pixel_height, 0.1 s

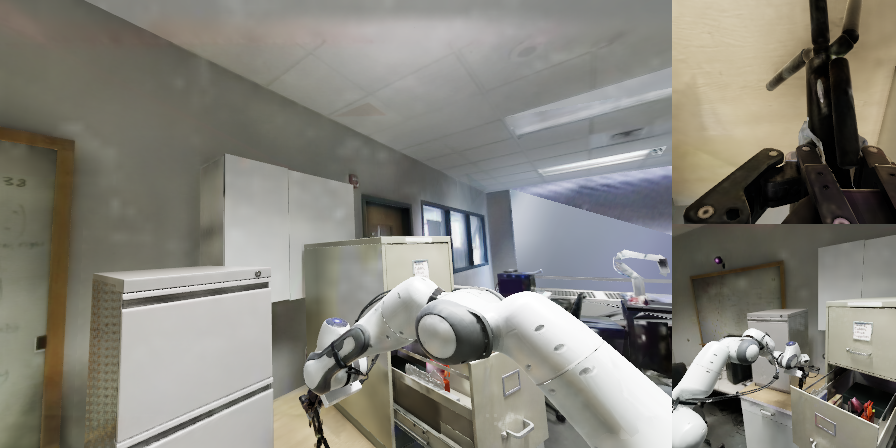R -92 530 943, -25 91 32, -77 1 -63, 24. Camera 729, 0 -10 100, 100 3 0

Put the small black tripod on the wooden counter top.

R309421168501503501476
